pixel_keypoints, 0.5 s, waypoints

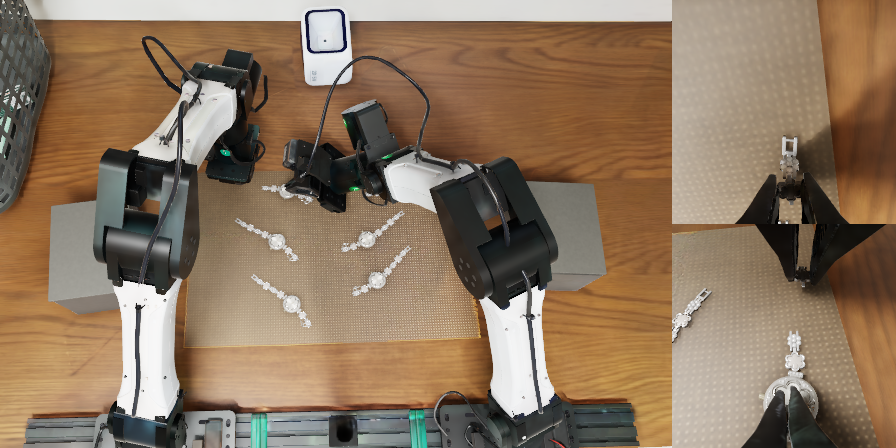R -73 -61 965, -84 16 52, 5 -93 36, 2. L -165 -82 965, -4 40 91, 15 -90 41, 11. Camera 903, 3 -36 -93

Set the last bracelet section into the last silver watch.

R517428501458456503459442502 L407386503417429502414450505
